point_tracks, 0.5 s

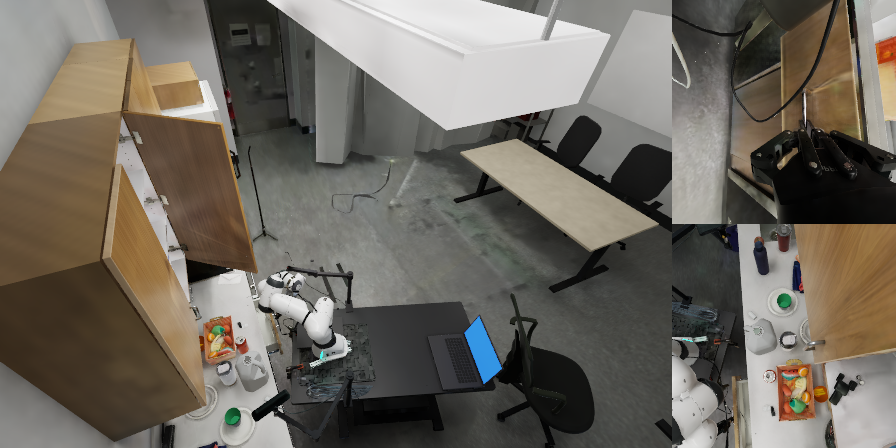R -420 666 2413, -50 86 -12, -58 -44 -69, 9. Camera 2001, 0 -74 -67
0: (285.9, 302.5, 2.427)
1: (278.5, 317.9, 2.423)
2: (275.7, 316.9, 2.403)

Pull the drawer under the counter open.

0: (291.9, 299.7, 2.429)
1: (285.6, 315.0, 2.435)
2: (283.5, 314.6, 2.421)
